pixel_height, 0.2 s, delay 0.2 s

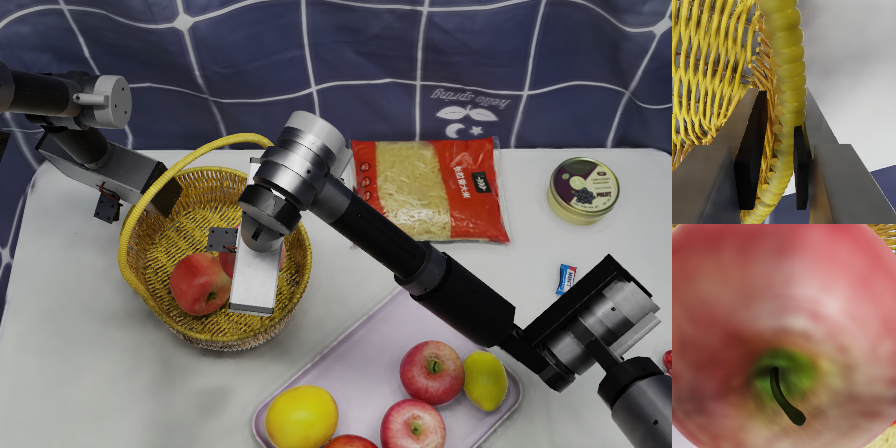R -98 744 369, -15 93 33, 12 -31 94, 73. L -264 812 480, 8 98 17, -91 0 42, 9. Camera 883, 0 88 48, 100 0 0

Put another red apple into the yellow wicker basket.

R258243075500500500495 L145205071500500500494
